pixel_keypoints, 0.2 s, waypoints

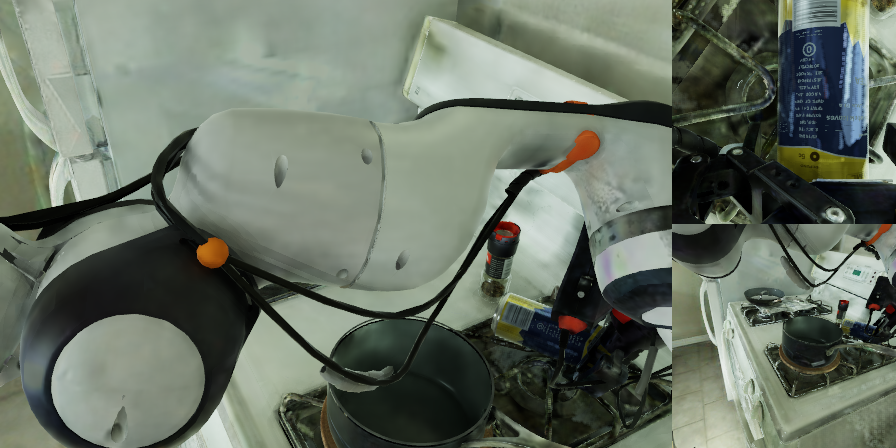R 295 148 724, -17 46 87, 49 -73 48, 88. Camera 594, 0 -81 -58

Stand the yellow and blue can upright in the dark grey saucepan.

R804632496729739496756628497
